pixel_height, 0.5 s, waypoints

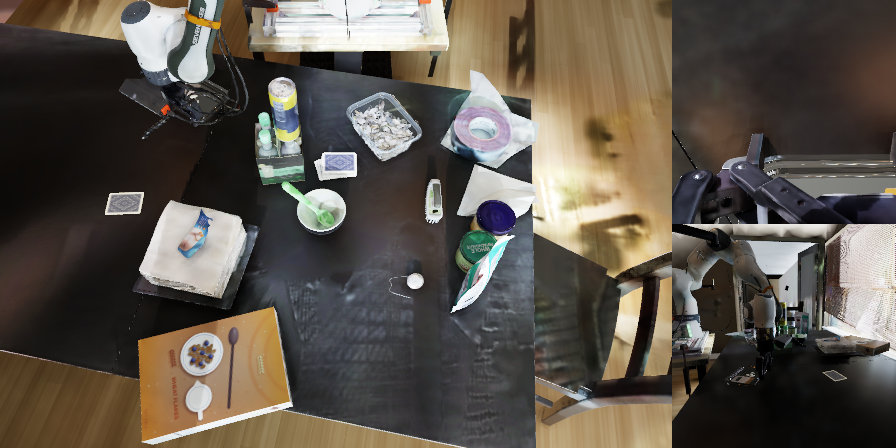R -432 949 829, -1 100 2, -84 -2 55, 88. Camera 950, 0 89 46, 100 0 0

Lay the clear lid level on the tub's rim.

R188111000497501499500
